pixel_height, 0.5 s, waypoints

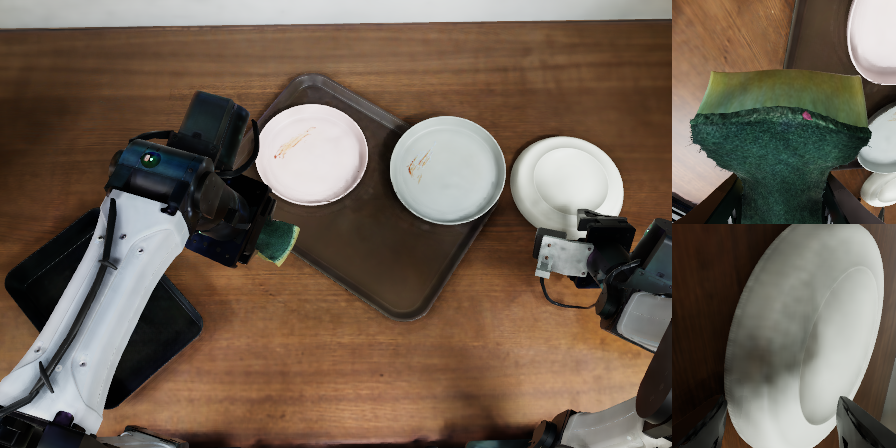R 387 885 332, -3 64 77, 1 -77 64, 54. L -93 717 264, 27 96 13, 39 -23 89, 38. Camera 921, 1 93 36, 100 -1 0

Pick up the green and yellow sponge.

R588227046504500498501 L258233204500500500498
